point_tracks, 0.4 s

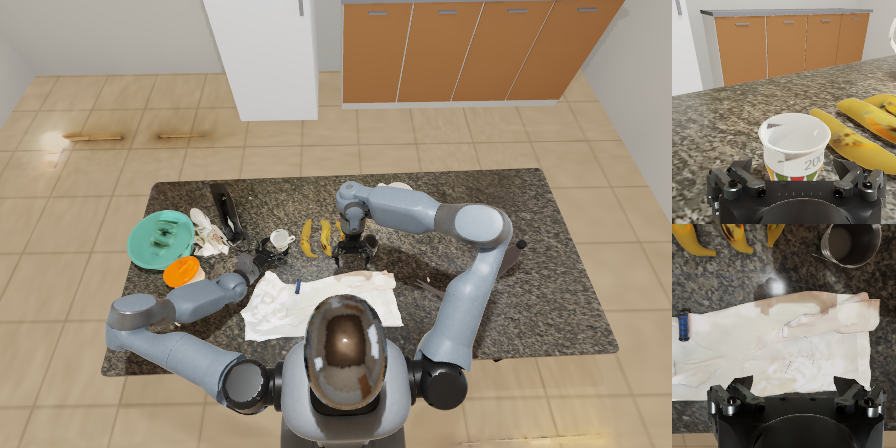R 54 144 1174, 2 73 69, 100 -3 0, 87. L -222 72 1404, 44 -48 76, 88 41 -25, 89. Camera 1280, -1 -51 -86
0: (352.4, 242.2, 1.092)
1: (336.1, 267.3, 1.174)
2: (367.9, 266.5, 1.174)
10: (262.6, 258.5, 1.312)
11: (292.1, 247.8, 1.390)
12: (269.3, 236.3, 1.417)

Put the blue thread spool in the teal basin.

0: (352.5, 242.2, 1.092)
1: (336.1, 267.3, 1.174)
2: (368.0, 266.5, 1.174)
10: (260.7, 258.5, 1.297)
11: (290.9, 248.1, 1.374)
12: (267.6, 236.0, 1.402)
